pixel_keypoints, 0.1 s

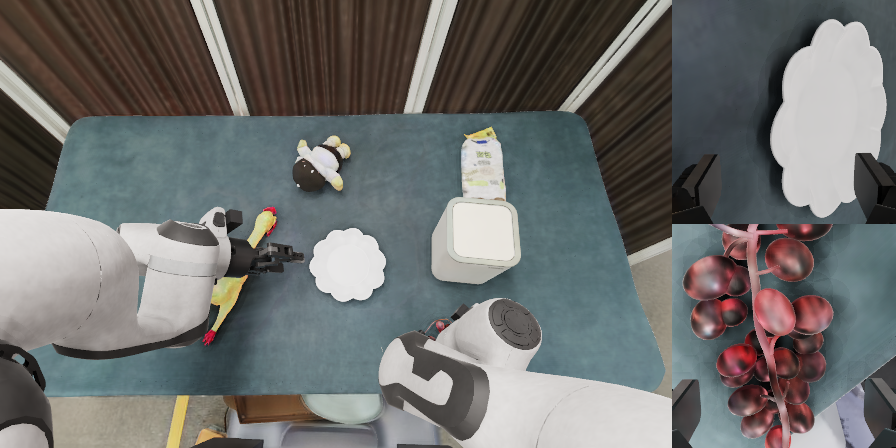R 184 293 754, -12 52 85, 71 64 -29, 80. L -102 83 806, 72 15 67, 67 -35 -65, 65. Camera 845, -1 -39 -92

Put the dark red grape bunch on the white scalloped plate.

R611697517570690513608745514 L390539439458549450423563460
